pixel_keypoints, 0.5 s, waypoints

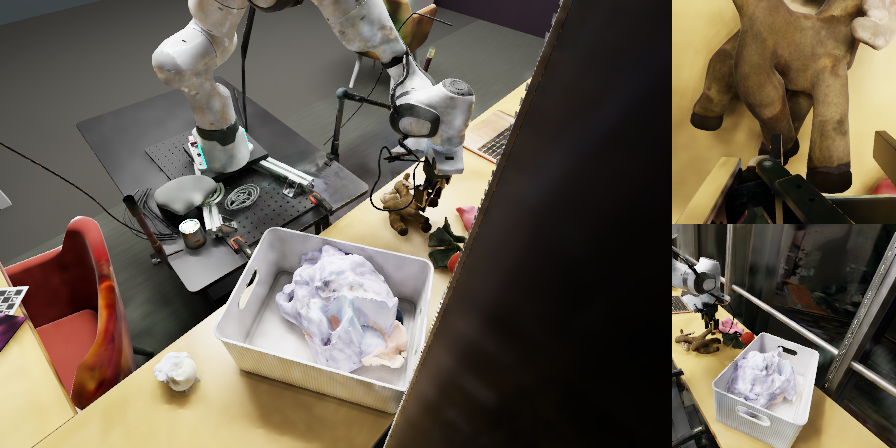R 261 -59 1065, 1 68 74, 70 -53 48, 68. Camera 827, 0 -67 -74

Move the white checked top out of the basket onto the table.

R602388438582456440604430447
